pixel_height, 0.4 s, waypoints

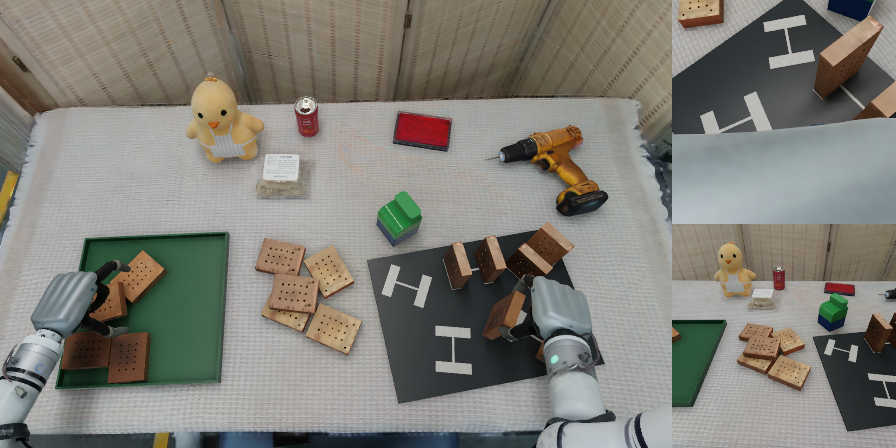R 280 781 184, -55 80 23, 48 8 87, 65, tips -21 85 135, -30 139 150, -37 81 95, -41 87 70, -53 92 57. L -405 810 219, 55 81 19, -6 -19 98, 97, tips 1 69 142, 11 156 147, 23 82 97, 37 84 82, 59 86 88. Camera 902, -2 91 41, 100 2 0

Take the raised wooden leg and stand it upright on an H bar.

R530313115502509488455t500500500i500500500 L105300079495486500506t500500500i500500500
